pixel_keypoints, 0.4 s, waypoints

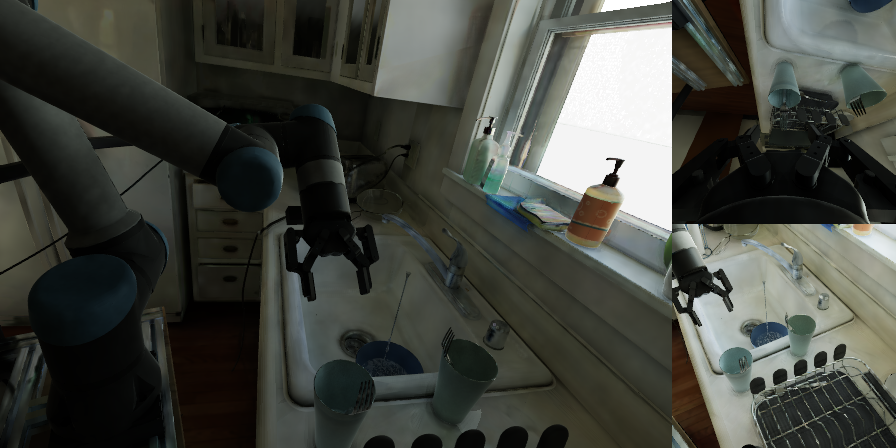R 4 96 470, 16 94 -31, 93 -3 37, 74. Camera 525, 14 -90 -42

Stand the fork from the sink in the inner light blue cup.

R490466498468585493535575501
